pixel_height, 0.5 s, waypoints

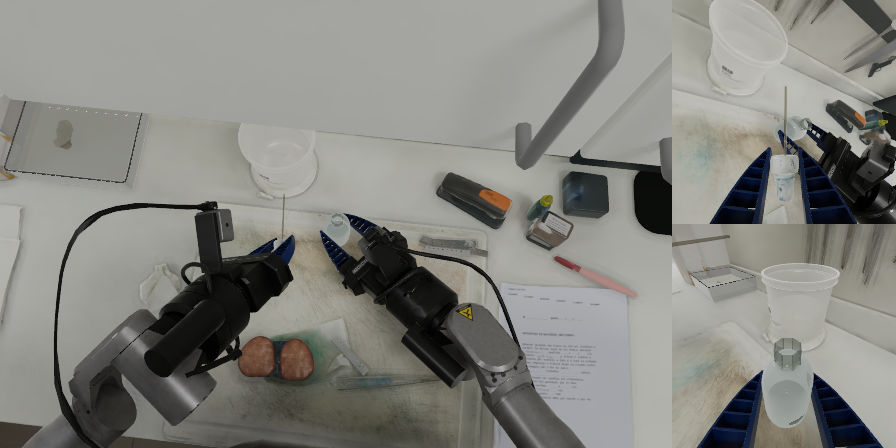R 1 924 285, -66 29 70, 73 1 69, 42. L -80 818 227, 43 61 67, 83 -56 -2, 26. Camera 986, 0 95 30, 100 0 0

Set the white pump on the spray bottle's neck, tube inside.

R326237063500491500490 L292239185489495483487
